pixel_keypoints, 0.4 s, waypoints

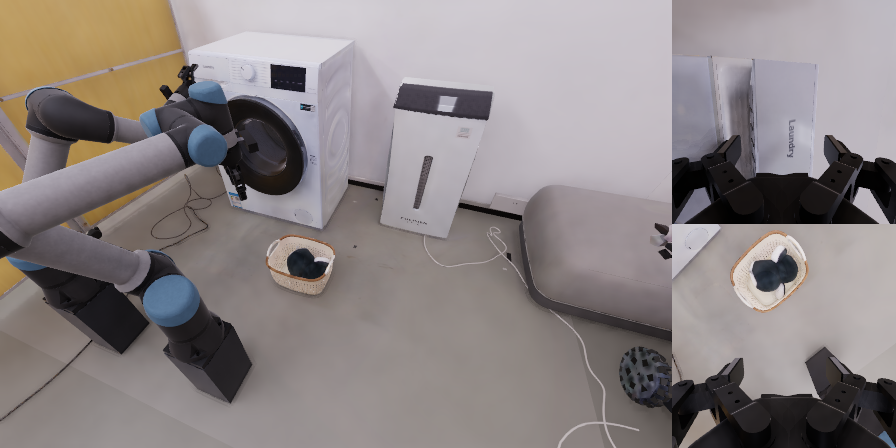R -295 -104 877, 3 72 70, 49 60 -63, 85. L -562 -620 1209, 31 -85 42, -12 -47 -87, 85. Camera 1142, 0 -73 -68

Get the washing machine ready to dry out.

R392397500 L355300504363254504375289504
